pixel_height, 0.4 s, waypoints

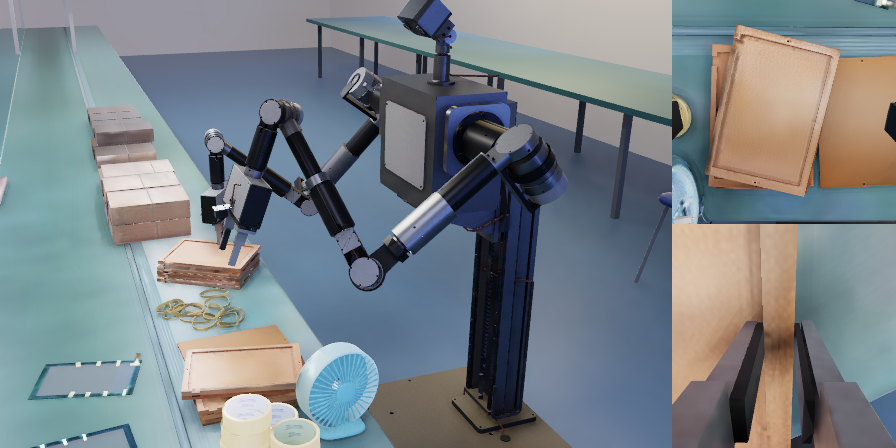R -340 819 2103, 0 100 1, 24 -1 97, 11. L -216 577 1421, -32 94 -12, -34 0 94, 82. Base. Head 0 49. Camera 894, 0 34 94, 100 0 0

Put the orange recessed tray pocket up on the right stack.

R220242068500500501511 L228251317 B500500500
